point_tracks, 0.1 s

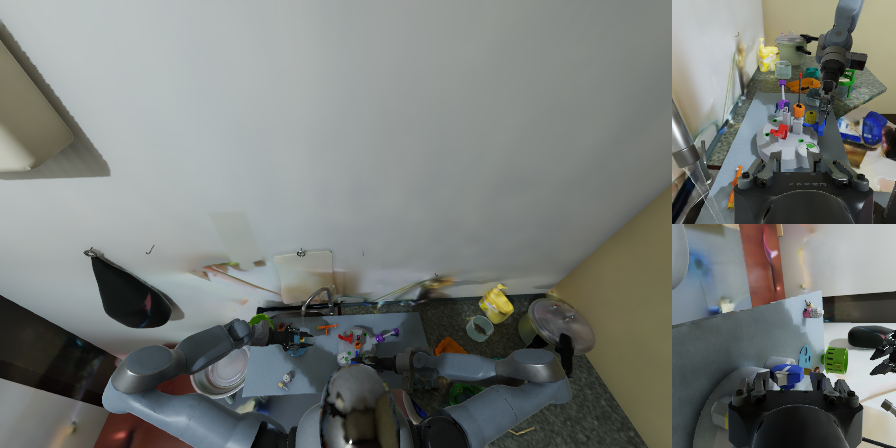R 84 586 1087, -85 22 48, -49 -68 -54, 53. L -103 480 1059, 86 28 42, 10 72 -69, 34. Camera 1313, -1 -70 -72
0: (382.3, 363.6, 1.030)
1: (359.7, 365.7, 1.107)
2: (351.9, 359.0, 1.068)
10: (283.3, 337.8, 1.008)
11: (311.2, 347.4, 1.040)
12: (310.7, 334.0, 1.077)

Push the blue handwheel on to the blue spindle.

0: (383.6, 367.4, 1.034)
1: (359.1, 366.1, 1.111)
2: (353.1, 359.6, 1.067)
10: (283.3, 337.8, 1.008)
11: (311.2, 347.3, 1.040)
12: (310.7, 334.0, 1.077)
